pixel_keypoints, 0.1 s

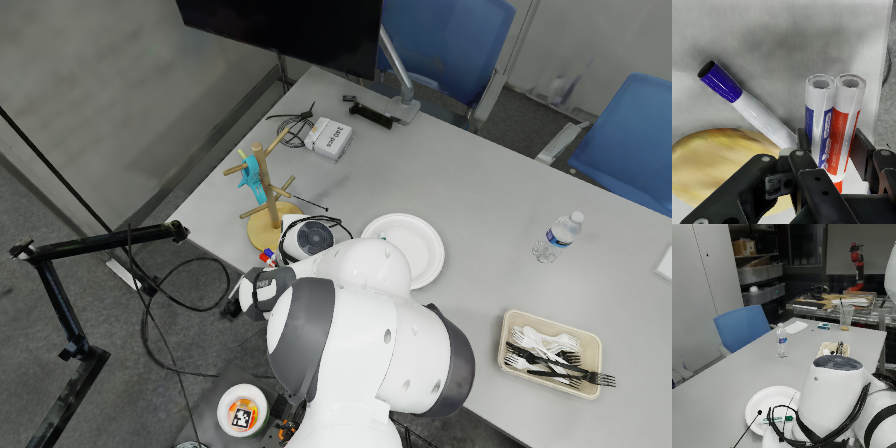R -134 109 1112, -28 25 93, -65 66 -37, 35. Camera 1068, 0 -50 -87

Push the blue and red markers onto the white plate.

R472548464468557464462565476
